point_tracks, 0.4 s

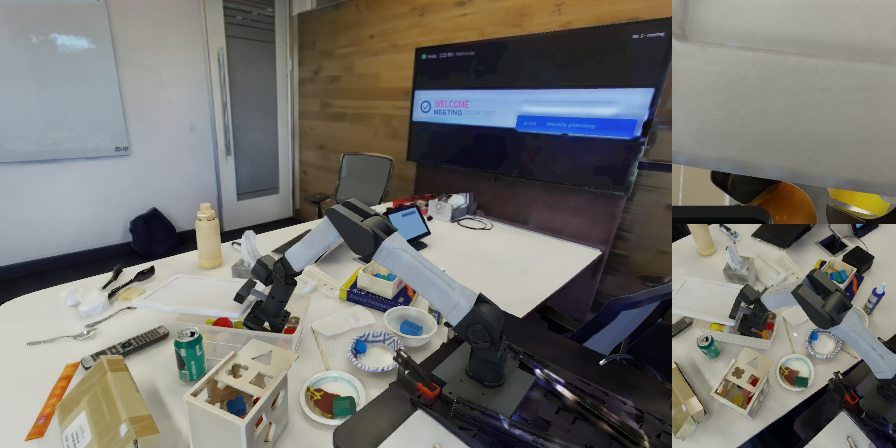R -172 329 930, -44 86 26, 10 -24 97, 74. Camera 649, 3 -94 -33
0: (291.1, 309.4, 0.899)
1: (268.0, 354.6, 0.885)
2: (277.7, 334.6, 0.975)

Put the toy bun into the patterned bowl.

0: (292.2, 312.8, 0.899)
1: (269.8, 358.6, 0.883)
2: (278.9, 338.6, 0.974)
